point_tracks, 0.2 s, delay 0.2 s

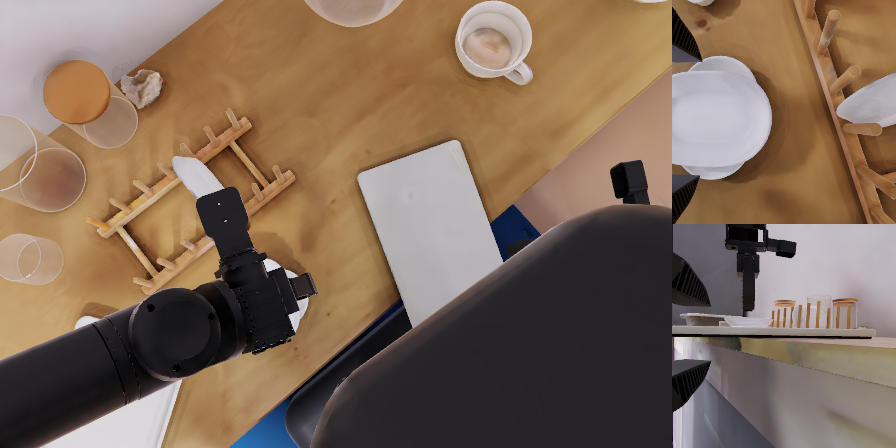R 262 40 886, -100 4 -1, 0 15 99, 44. L -96 106 824, -6 14 99, 93 -34 11, 88. Camera 887, 0 -15 -99
0: (601.6, 248.6, 0.887)
1: (525.0, 249.2, 0.855)
2: (511.9, 254.0, 0.918)
10: (258.5, 301.7, 0.706)
11: (301.8, 289.2, 0.830)
12: (225.5, 318.1, 0.818)

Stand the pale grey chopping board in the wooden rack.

0: (601.5, 248.6, 0.887)
1: (524.9, 249.1, 0.855)
2: (511.9, 253.9, 0.918)
10: (295.7, 299.4, 0.691)
11: (310.8, 288.4, 0.816)
12: (255.9, 307.9, 0.800)
